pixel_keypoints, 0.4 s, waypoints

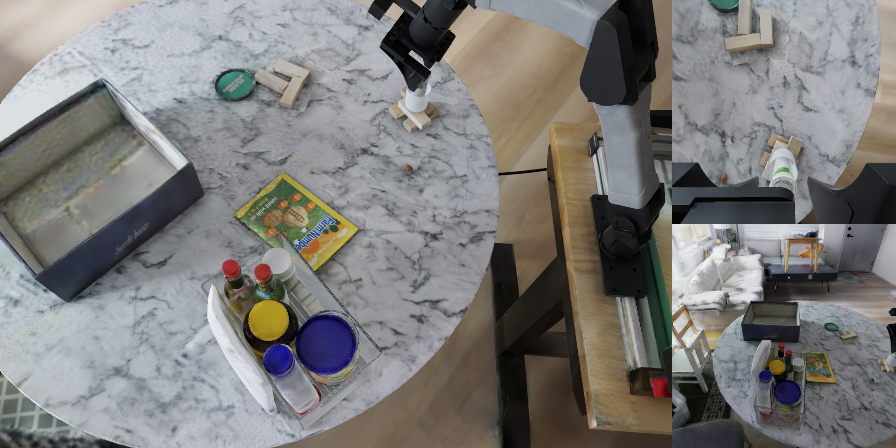R 161 -280 1033, -29 27 92, 51 -77 39, 63. Camera 905, -1 -46 -89

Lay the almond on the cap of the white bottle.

R622212474577288477597243477
